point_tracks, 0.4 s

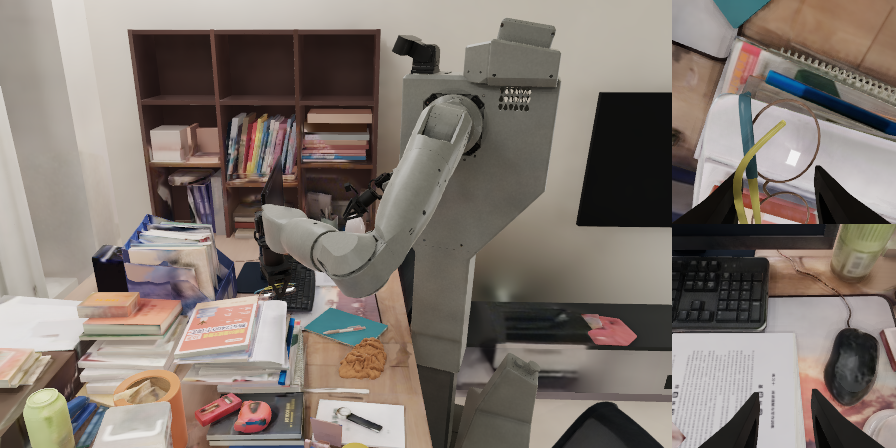R 42 -31 2039, -74 63 21, -2 -34 94, 32. L -164 187 1409, 7 92 38, 37 33 -87, 44. Camera 849, 0 -94 -34
0: (368.4, 197.6, 2.014)
1: (346.5, 218.6, 2.015)
2: (346.0, 214.4, 2.064)
10: (272.9, 251.9, 1.363)
11: (281.2, 295.1, 1.381)
12: (275.0, 285.0, 1.436)

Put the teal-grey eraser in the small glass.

0: (372.0, 198.0, 2.008)
1: (351.4, 220.2, 2.000)
2: (349.3, 216.0, 2.049)
10: (233.2, 258.6, 1.299)
11: (245.2, 302.5, 1.323)
12: (235.8, 293.9, 1.369)
